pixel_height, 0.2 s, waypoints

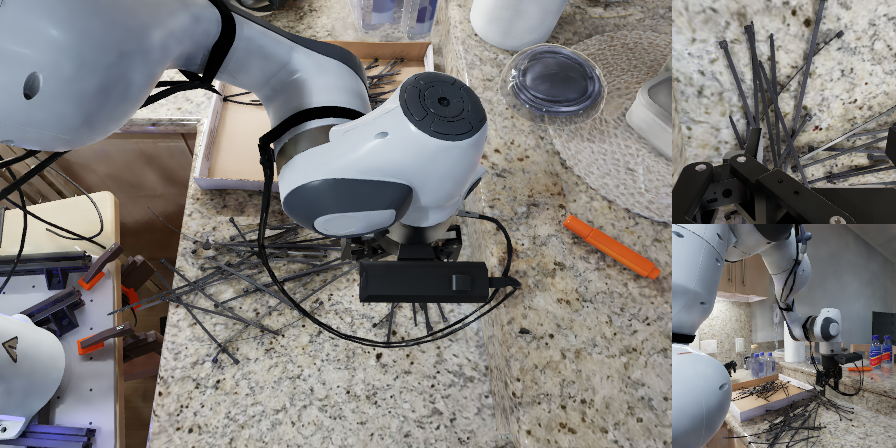R 79 625 249, -2 100 1, -100 -2 0, 88. Camera 705, 0 89 45, 100 1 0

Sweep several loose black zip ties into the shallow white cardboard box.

R417277052498490497500
